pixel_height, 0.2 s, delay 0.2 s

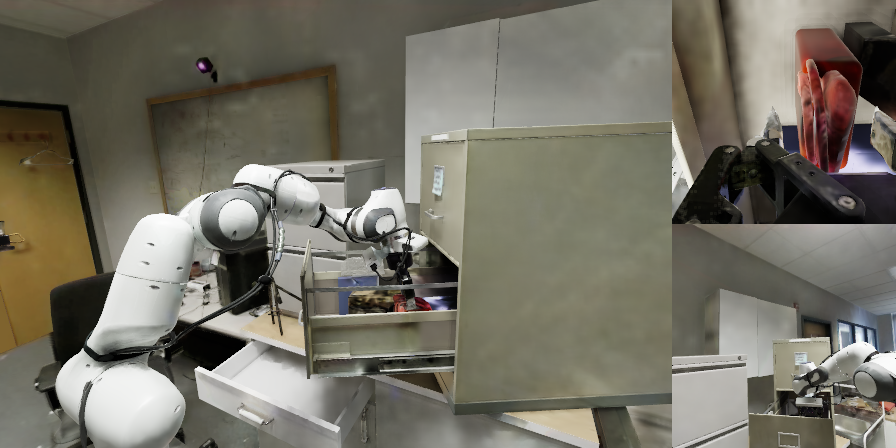R 199 451 896, 21 98 -2, 0 2 100, 72. Camera 739, -1 22 97, 100 4 0

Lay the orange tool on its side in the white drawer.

R412304277502497499460
